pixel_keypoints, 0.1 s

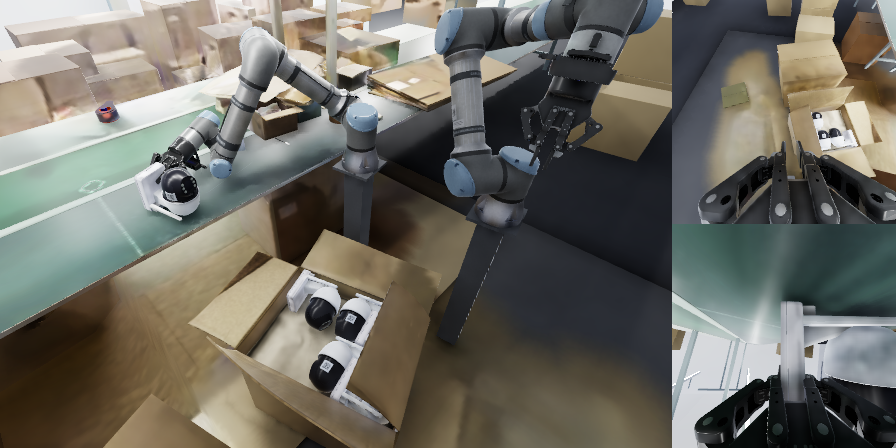R -609 -152 1155, -43 78 -45, 90 38 -21, 25. L 382 -116 642, -27 92 30, -82 -38 42, 20. Camera 756, 0 -75 -66

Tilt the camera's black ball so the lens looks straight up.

R343397502318432500323435504 L732309500697405493708410507
